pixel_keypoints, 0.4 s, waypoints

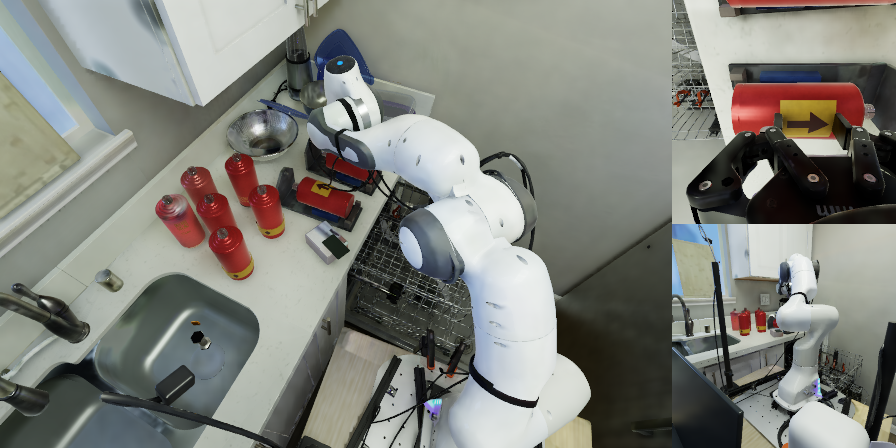R 38 -225 1058, 8 38 92, -88 -40 25, 55. Camera 878, 0 -56 -83

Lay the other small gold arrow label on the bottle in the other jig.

R512353525521394523505385520
